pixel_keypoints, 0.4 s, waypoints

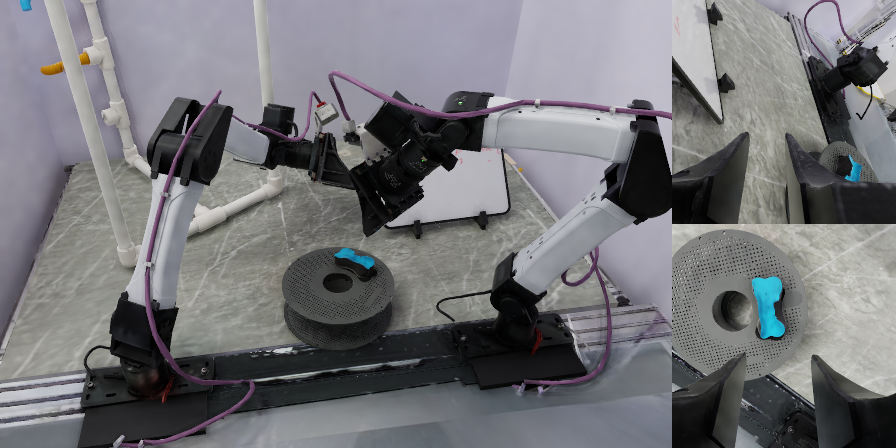R 71 -8 950, -46 39 80, 68 -43 60, 52. L 35 -86 1142, 98 17 -8, -8 -3 -100, 29. Camera 752, 0 -80 -60

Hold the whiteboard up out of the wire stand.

done
